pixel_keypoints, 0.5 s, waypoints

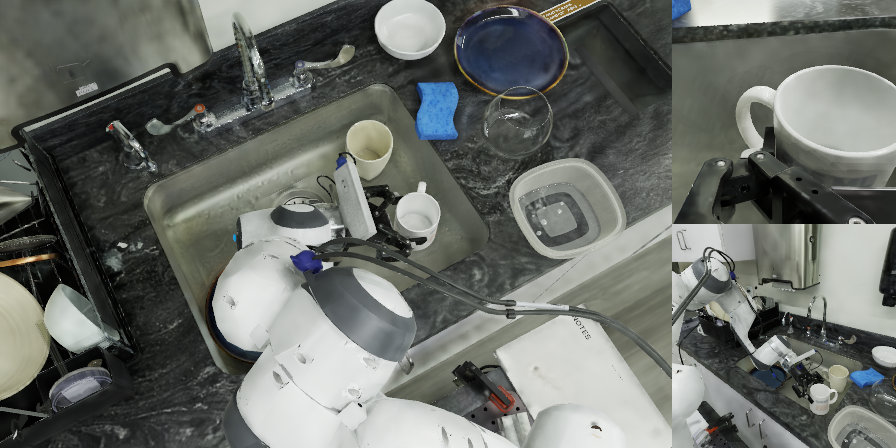R 152 -8 1141, 91 -9 41, 26 89 -37, 81. Camera 999, 0 -38 -92

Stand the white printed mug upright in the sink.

R517491501567462498578504512
